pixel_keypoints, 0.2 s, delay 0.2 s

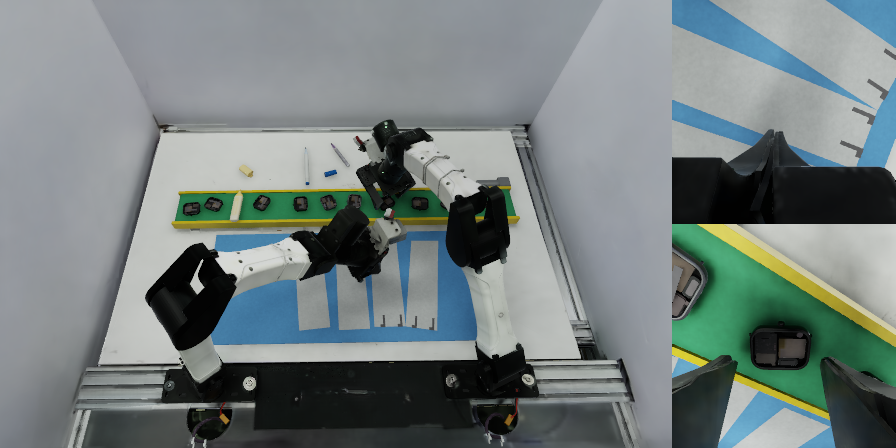R 134 -69 1085, -15 27 95, 86 -44 26, 61. L 97 103 954, 73 17 66, 38 71 -59, 0. Camera 962, -1 -52 -86

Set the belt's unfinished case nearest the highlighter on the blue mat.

R562444518535476516562456518
